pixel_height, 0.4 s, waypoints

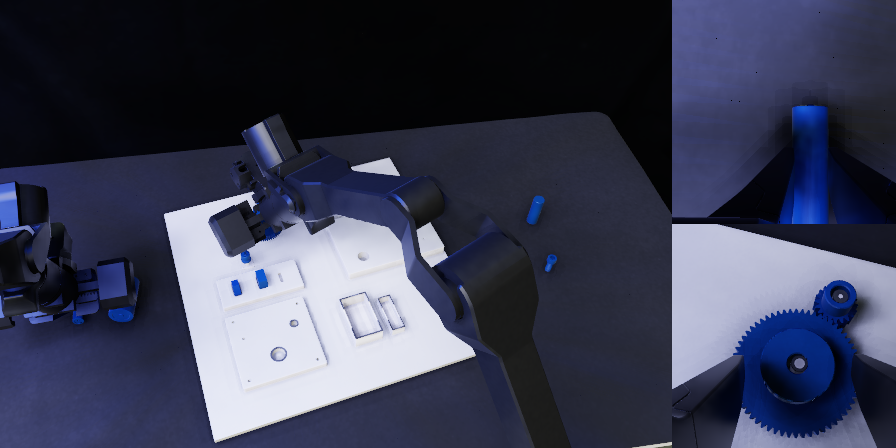R -112 691 611, -37 77 52, 81 0 58, 44. L -364 717 471, -9 91 39, 98 0 22, 11. Camera 734, -1 76 65, 100 1 0

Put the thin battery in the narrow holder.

R317212082497510499499 L071283067501499500493
